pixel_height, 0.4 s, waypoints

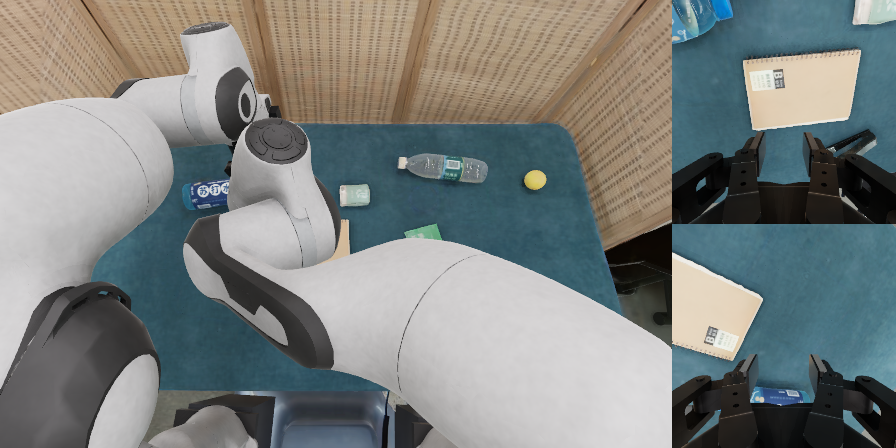R -167 646 238, -32 95 1, -85 -28 -45, 44. L -136 677 337, 14 93 -33, 99 -16 -5, 33. Camera 879, 0 93 37, 100 0 0

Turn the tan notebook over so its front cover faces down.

R247234245499500499499 L261192211501496503467
